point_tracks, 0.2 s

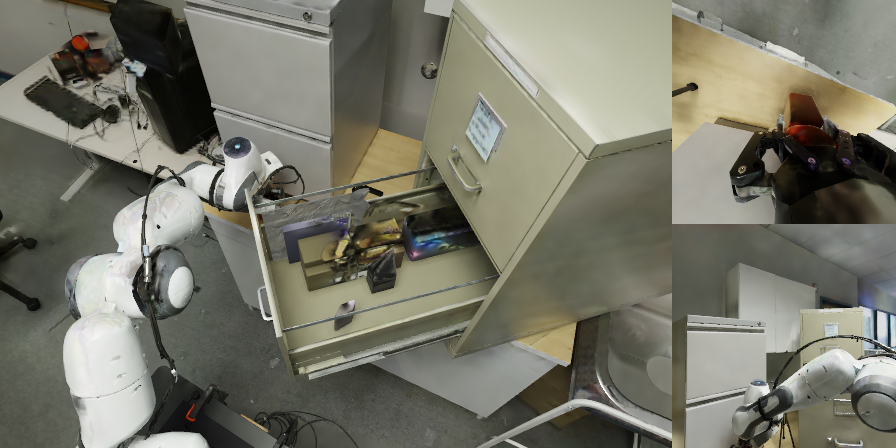R -225 -64 1329, 5 34 94, -99 -9 9, 66. Camera 1106, -1 -59 -81
0: (257.6, 188.5, 1.216)
1: (279.1, 205.2, 1.325)
2: (253.2, 202.9, 1.333)

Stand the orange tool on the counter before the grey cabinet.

0: (256.9, 190.1, 1.217)
1: (273.1, 205.5, 1.329)
2: (257.6, 204.0, 1.333)
